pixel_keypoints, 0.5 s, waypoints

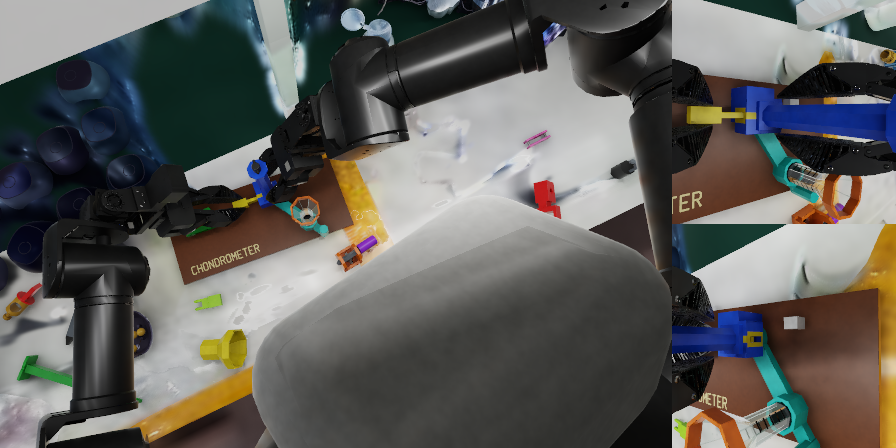R -128 -69 821, -47 34 81, 34 92 -19, 32. L -189 -37 861, 67 -9 74, 34 92 -19, 16. Camera 873, 0 -20 -98

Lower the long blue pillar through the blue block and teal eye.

R457400500427424501437466499 L352475500410476502407462498
